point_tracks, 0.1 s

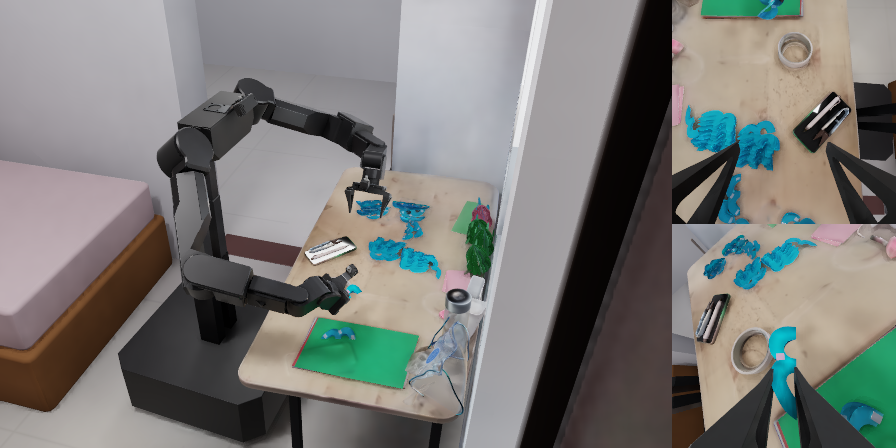R 19 207 1717, 42 18 89, 61 67 -42, 22. L 95 -39 1922, -15 98 10, -96 -17 22, 99. Camera 1216, 0 -83 -56
0: (324.5, 293.1, 1.610)
1: (338.3, 290.9, 1.725)
2: (347.3, 301.5, 1.708)
10: (371.5, 174.8, 1.911)
11: (347.9, 208.9, 1.935)
12: (383.8, 214.9, 1.909)

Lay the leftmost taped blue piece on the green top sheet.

0: (317.2, 300.4, 1.587)
1: (335.7, 299.4, 1.697)
2: (342.6, 309.3, 1.680)
10: (371.2, 174.5, 1.913)
11: (347.3, 208.5, 1.937)
12: (383.6, 214.6, 1.911)
